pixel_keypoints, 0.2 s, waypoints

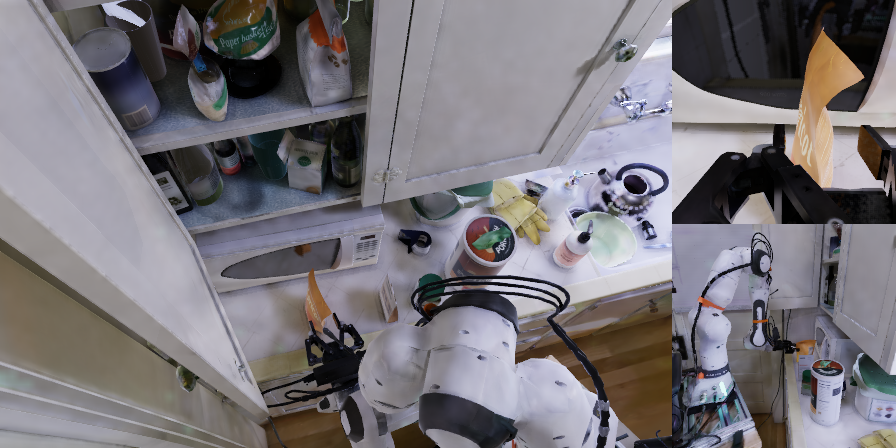R -31 238 1221, -36 -72 60, 93 -27 24, 54. Camera 1314, 0 -45 -89

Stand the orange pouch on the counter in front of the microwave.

R512736469475677469512659474
